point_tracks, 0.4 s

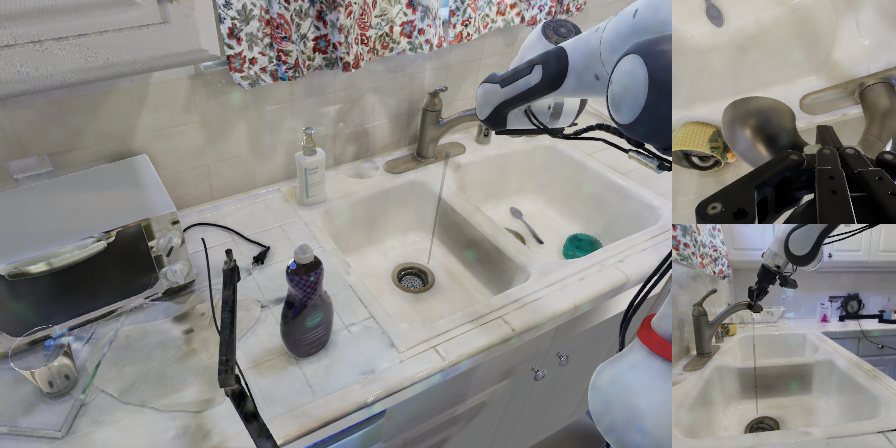R 375 -235 1166, -1 26 97, -100 2 -2, 0. Camera 957, 0 -77 -64
0: (513.9, 98.2, 1.050)
1: (499.8, 123.8, 1.166)
2: (491.3, 123.9, 1.166)

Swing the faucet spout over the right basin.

0: (519.7, 93.9, 1.068)
1: (505.1, 119.5, 1.184)
2: (496.7, 119.6, 1.184)
